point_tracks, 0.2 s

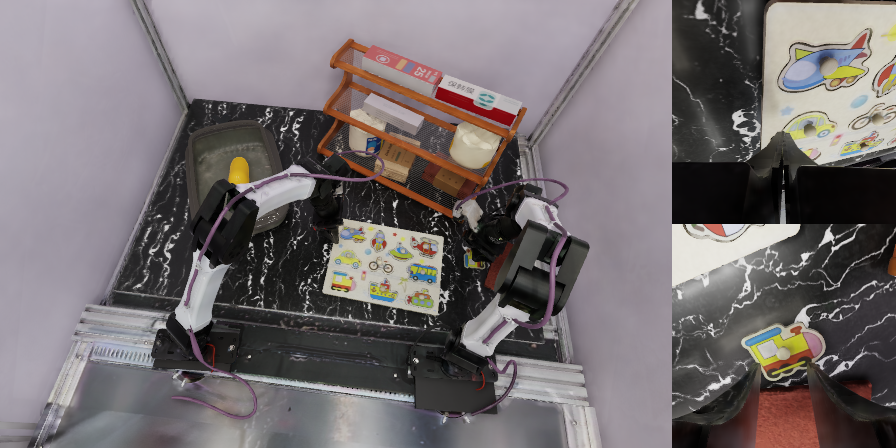R 377 71 1026, -35 29 89, 51 -74 44, 34. L -1 36 1044, 28 50 82, 96 -7 -28, 0. Camera 975, 1 -48 -88
0: (512.2, 239.5, 0.918)
1: (474.5, 258.7, 1.014)
2: (481.5, 243.0, 1.037)
10: (322.2, 214.6, 0.946)
11: (339.3, 237.3, 1.042)
12: (332.2, 237.7, 1.047)

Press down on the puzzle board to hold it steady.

0: (512.2, 239.5, 0.918)
1: (474.4, 258.8, 1.014)
2: (481.5, 243.0, 1.037)
10: (322.2, 214.9, 0.947)
11: (339.1, 237.7, 1.043)
12: (332.0, 238.1, 1.049)
